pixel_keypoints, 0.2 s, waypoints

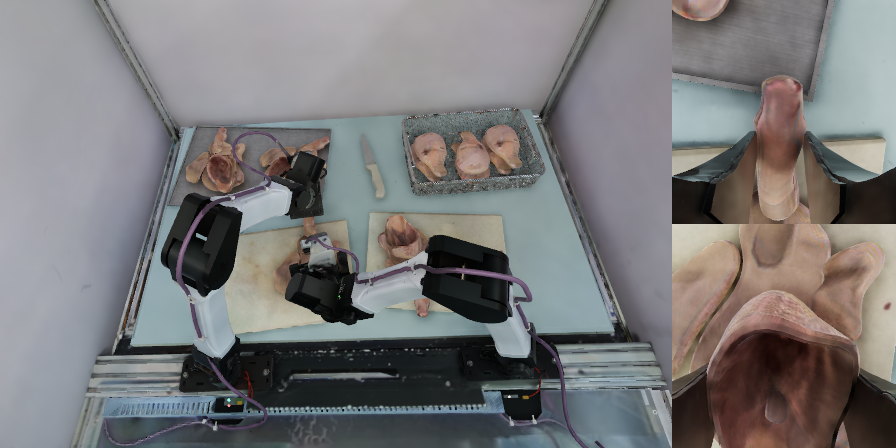R -39 130 988, -22 -36 91, 96 -25 13, 76. L -71 -35 1071, 3 -6 100, 99 -12 -4, 31. Camera 931, -6 -53 -85

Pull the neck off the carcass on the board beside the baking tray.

R499626509476597514504583509 L468452490478435486466439487
